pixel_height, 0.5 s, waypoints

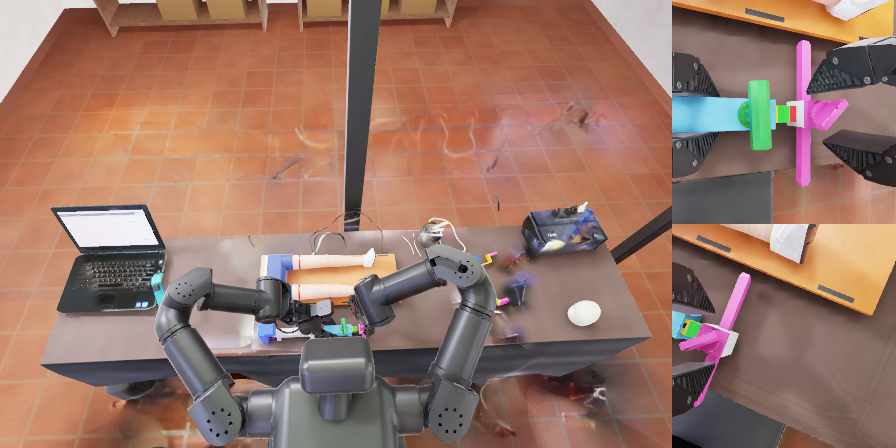R 94 1260 384, -1 100 0, 43 0 -90, 46. L -15 1316 376, 50 86 2, 5 -1 -100, 30. Camera 1339, 0 84 54, 100 0 0

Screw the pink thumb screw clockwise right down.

R364324080500453499454 L332331023500500500489
